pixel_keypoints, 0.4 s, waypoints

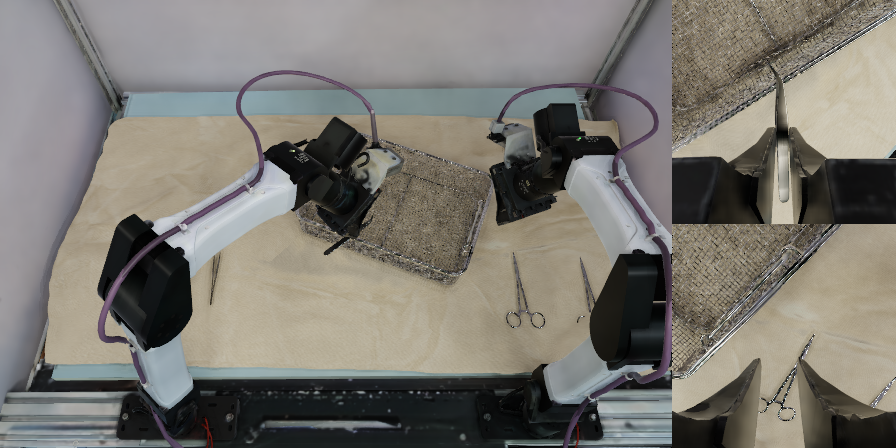R 311 -17 947, -21 17 96, 92 -30 25, 26. L 32 7 922, 49 25 83, 59 61 -53, 8. Camera 934, -1 -52 -86

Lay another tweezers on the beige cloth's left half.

R671460515623505499639490507 L436515503469521522459516512
